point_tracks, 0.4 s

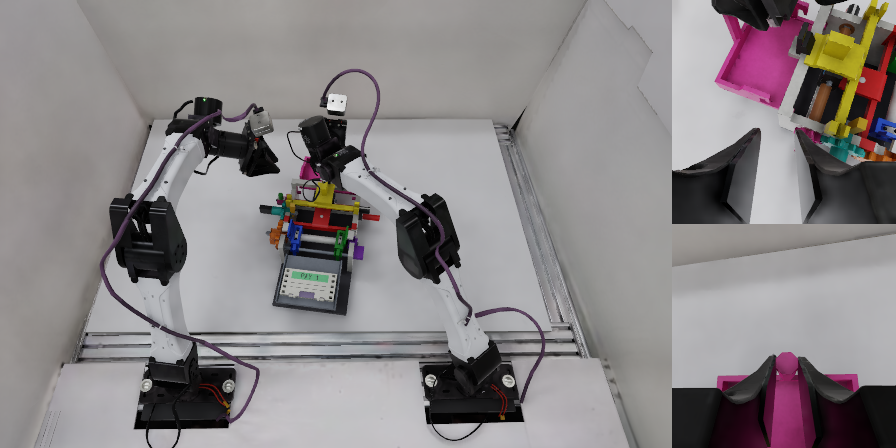R -8 -213 1050, 12 -57 81, 99 13 -5, 16. L -147 -148 979, 87 6 50, 23 83 -51, 30. Camera 946, 0 -53 -85
0: (326.4, 162.5, 0.953)
1: (325.9, 141.0, 1.051)
2: (339.6, 142.6, 1.049)
10: (225.1, 155.7, 0.920)
11: (276.6, 170.7, 0.967)
12: (273.3, 155.2, 0.992)

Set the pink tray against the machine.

0: (326.2, 163.9, 0.958)
1: (329.0, 143.5, 1.057)
2: (336.6, 144.3, 1.056)
10: (225.1, 155.6, 0.920)
11: (276.6, 170.7, 0.967)
12: (273.3, 155.1, 0.992)
